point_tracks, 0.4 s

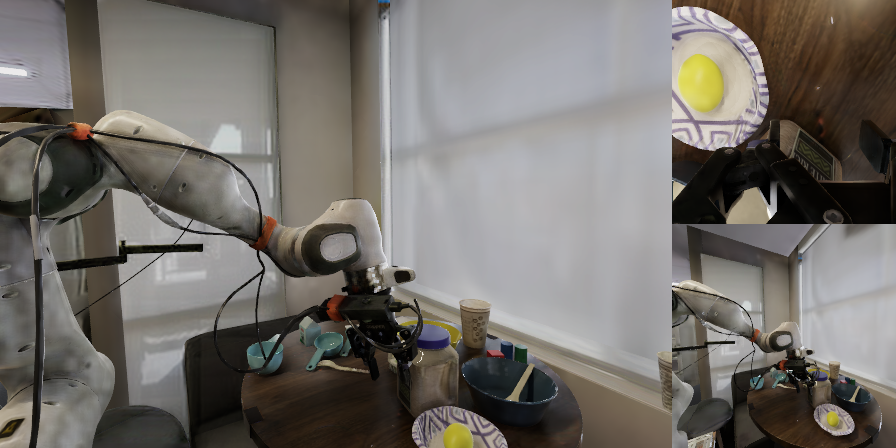R 103 291 625, 22 97 -1, -79 19 58, 61. Camera 427, -2 -100 -7
0: (375.7, 314.8, 0.627)
1: (409.4, 378.0, 0.602)
2: (371.6, 374.6, 0.649)

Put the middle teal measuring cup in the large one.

0: (321.4, 306.2, 0.709)
1: (352.0, 357.9, 0.698)
2: (322.1, 355.7, 0.744)
